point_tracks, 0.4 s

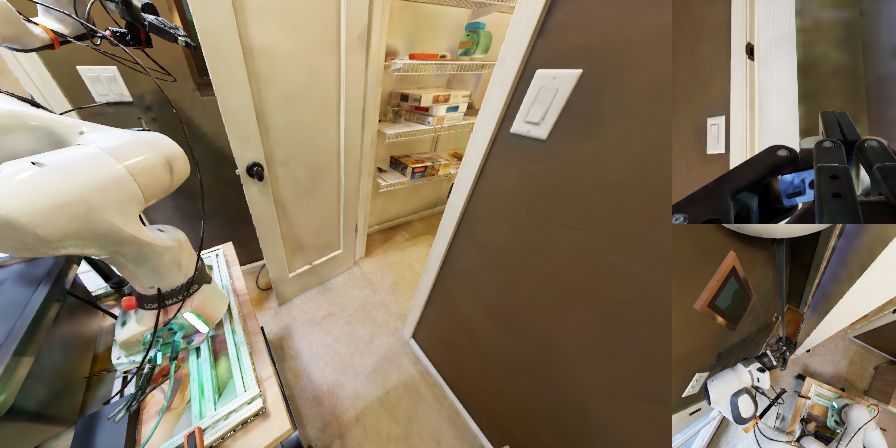R -431 -528 634, 84 48 26, 9 -60 80, 0. Camera 1221, -1 -80 -59
0: (148.4, 17.2, 0.603)
1: (189.3, 46.6, 0.626)
2: (193.6, 47.0, 0.642)

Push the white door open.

0: (170.5, 14.3, 0.621)
1: (209.0, 44.7, 0.648)
2: (212.7, 45.3, 0.664)
